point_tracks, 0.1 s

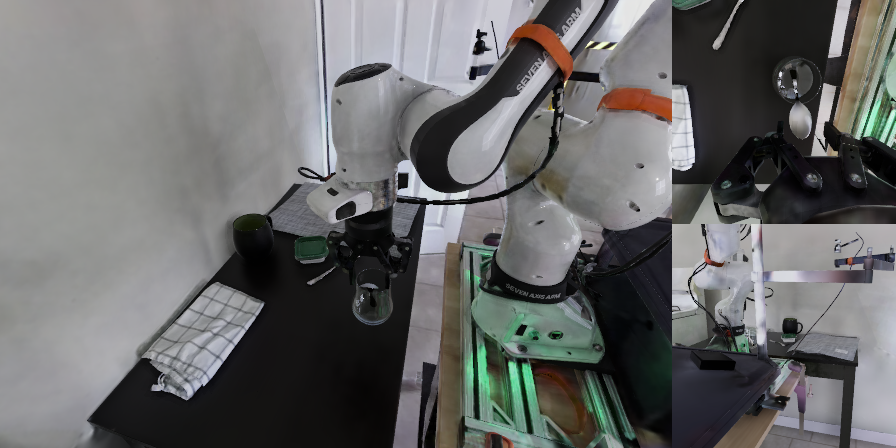R 61 101 580, 8 83 56, 97 7 -23, 60. Camera 572, -3 -83 -56
0: (368.6, 225.3, 0.513)
1: (348.2, 278.2, 0.589)
2: (392.6, 282.9, 0.570)

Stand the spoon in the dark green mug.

0: (366.0, 237.7, 0.527)
1: (348.1, 287.8, 0.604)
2: (391.3, 291.6, 0.586)
